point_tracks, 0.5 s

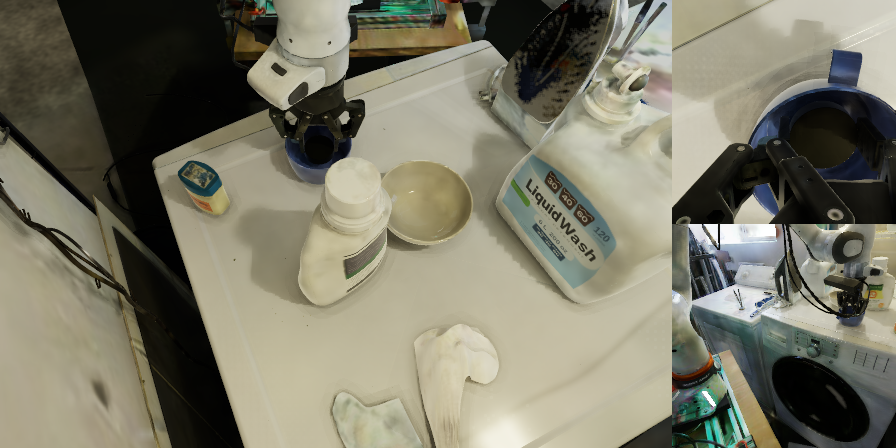R -27 -128 703, 0 45 89, 100 -1 1, 49. Camera 595, -1 -46 -89
0: (316.4, 92.6, 0.596)
1: (298.2, 145.6, 0.703)
2: (340.1, 145.2, 0.704)

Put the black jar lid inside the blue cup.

0: (315.4, 98.2, 0.595)
1: (310.8, 151.0, 0.702)
2: (327.9, 150.7, 0.702)
